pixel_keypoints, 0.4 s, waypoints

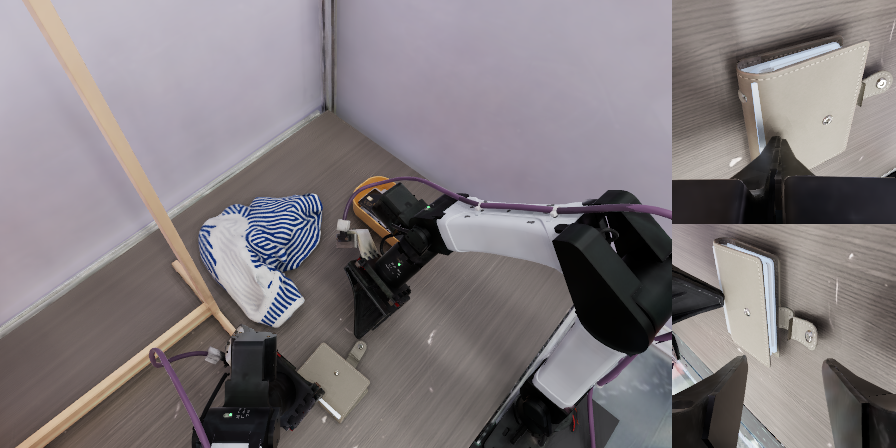R 49 169 725, -64 67 37, 46 -4 89, 48. L -34 266 691, 24 8 97, 58 -81 -8, 0. Camera 759, 0 -54 -84

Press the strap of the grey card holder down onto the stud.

R578592522522667516539651521 L452792510479749509471766508
